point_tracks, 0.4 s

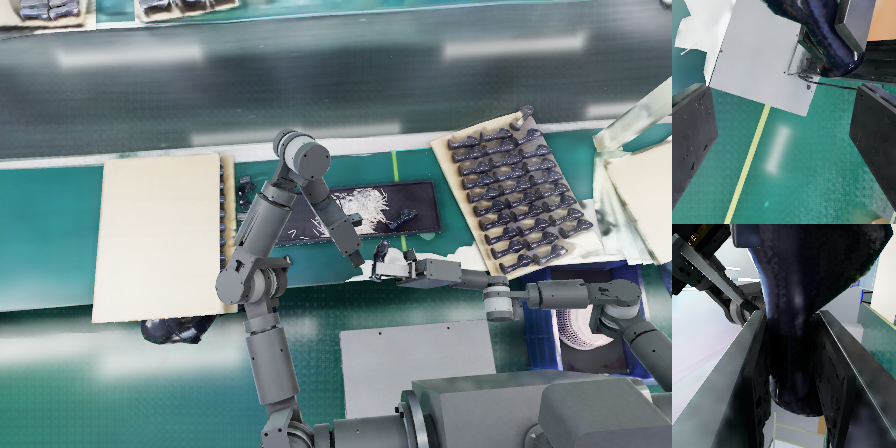R 97 101 954, -96 -13 -25, -28 23 93, 17. L 34 62 934, 38 66 65, 38 53 -76, 57. Camera 1139, 0 -27 -96
0: (428.0, 274.7, 0.984)
1: (382.5, 268.2, 0.937)
2: (376.4, 270.4, 0.971)
10: (330.2, 215.6, 0.856)
11: (359.0, 263.0, 0.905)
12: (344.4, 242.4, 0.964)

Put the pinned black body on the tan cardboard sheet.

0: (428.2, 273.9, 0.984)
1: (381.3, 267.7, 0.945)
2: (377.9, 268.9, 0.963)
10: (329.0, 219.1, 0.875)
11: (365.6, 262.7, 0.911)
12: (350.3, 246.1, 0.975)
